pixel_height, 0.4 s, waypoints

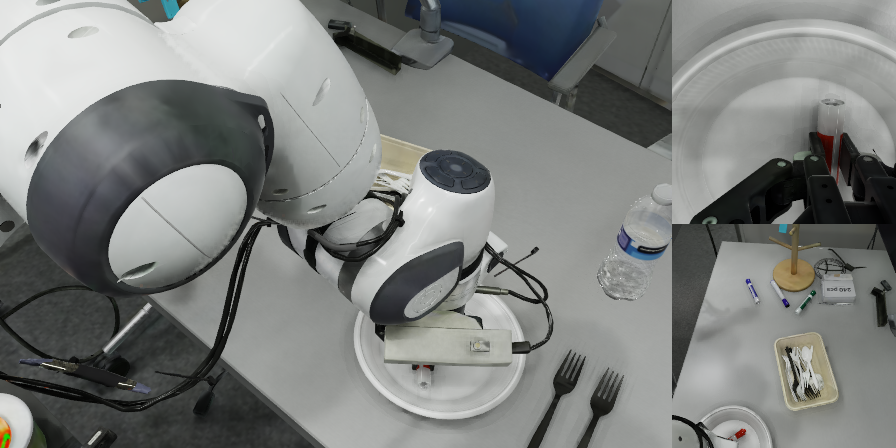R 114 824 491, 0 100 -1, -100 0 4, 17. Camera 841, 0 75 66, 100 0 0

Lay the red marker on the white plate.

R422358019501500501483
